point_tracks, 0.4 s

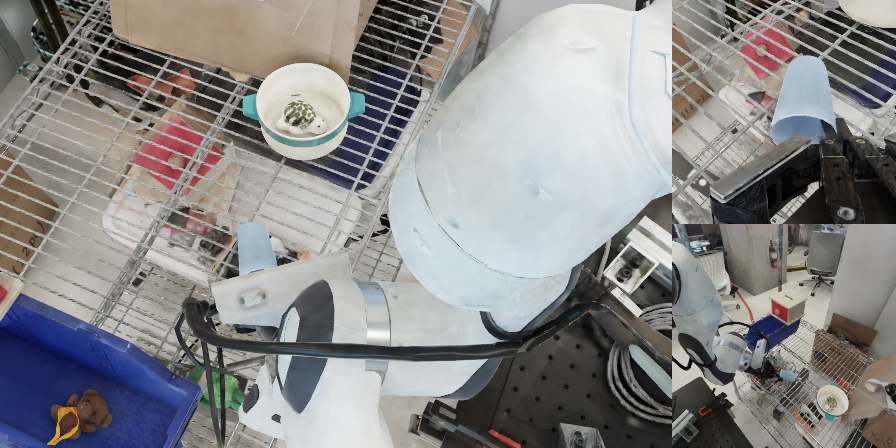R -70 62 885, -24 -42 88, 96 -25 15, 6. Camera 848, 0 -46 -89
0: (297.8, 329.3, 0.780)
1: (267.7, 278.0, 0.883)
2: (288.5, 272.4, 0.887)

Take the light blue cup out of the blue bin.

0: (289.9, 333.3, 0.787)
1: (262.6, 281.5, 0.890)
2: (278.5, 276.8, 0.893)
